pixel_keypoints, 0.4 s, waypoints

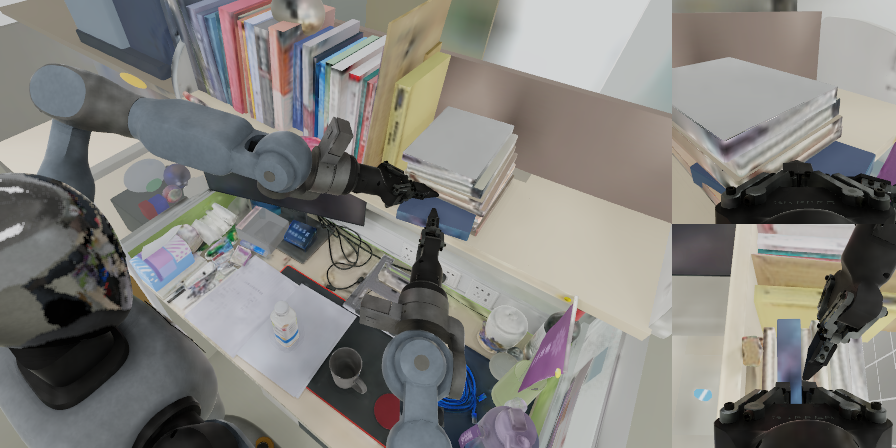R 179 -17 697, 25 -71 66, -1 -69 -73, 10. L 186 -56 710, 92 15 35, 14 73 -67, 0. Camera 1055, 0 -68 -74

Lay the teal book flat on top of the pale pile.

R588566494593495490595484500 L542438501600461501596451501
